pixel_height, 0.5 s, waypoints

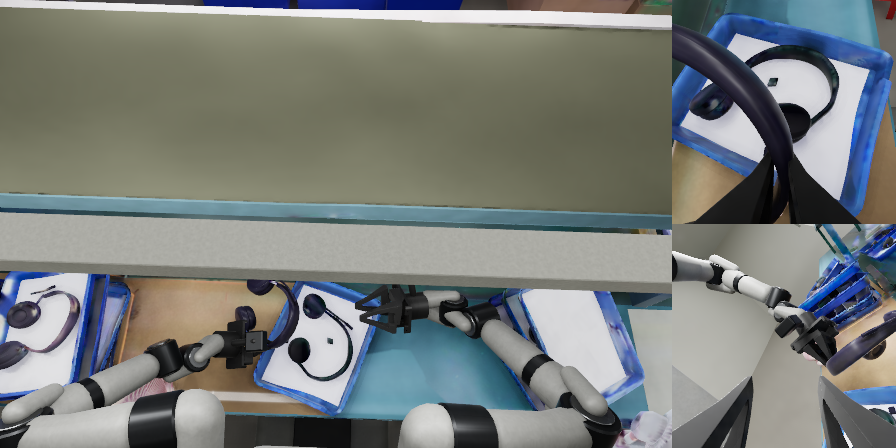R 69 1003 257, -99 -8 -13, -15 67 72, 44. L -142 1150 214, 75 66 10, 3 12 -99, 9. Camera 1298, 1 91 42, 100 -1 0

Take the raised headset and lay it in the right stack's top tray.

R363312294500500500501 L302337212516524449491
